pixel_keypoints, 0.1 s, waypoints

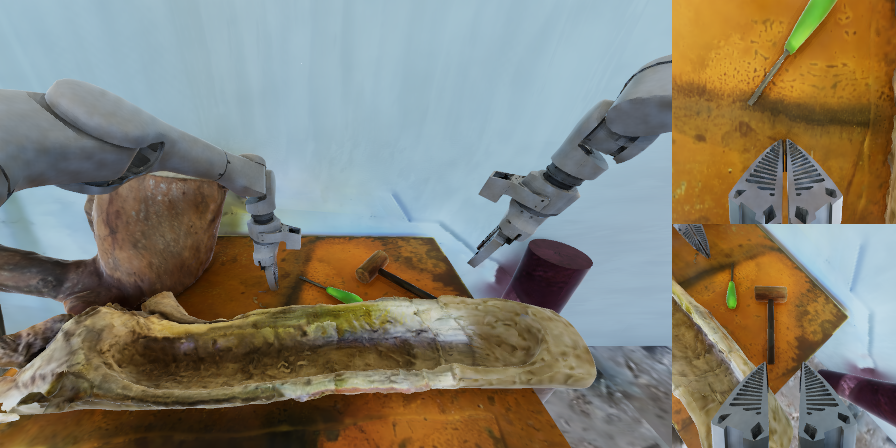R 362 77 621, -17 66 73, 66 -47 58, 60. L -192 193 765, -1 87 49, 8 49 -87, 3. Base. Camera 581, 1 -87 -50

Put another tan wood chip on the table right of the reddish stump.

R674499501637557503646534497 L434547501438595507440590496 B500500500
